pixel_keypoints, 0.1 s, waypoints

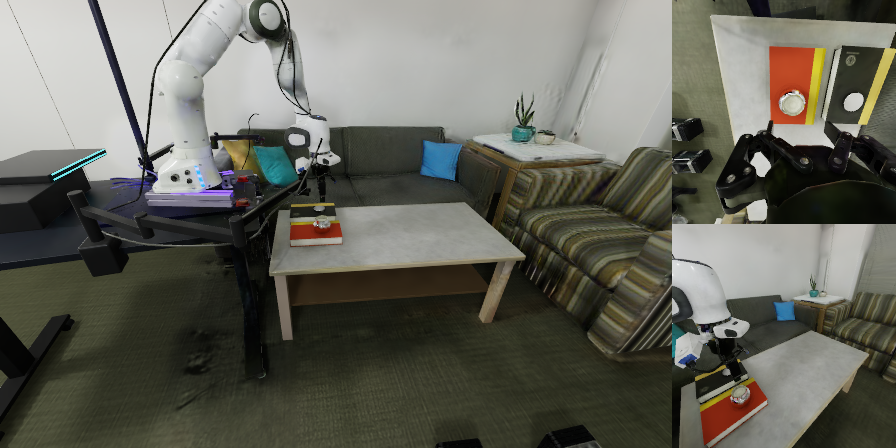R -64 -117 1278, 1 87 50, -10 -49 86, 89. Camera 744, 0 -87 -50

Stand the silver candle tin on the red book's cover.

R484421499486467498484452499
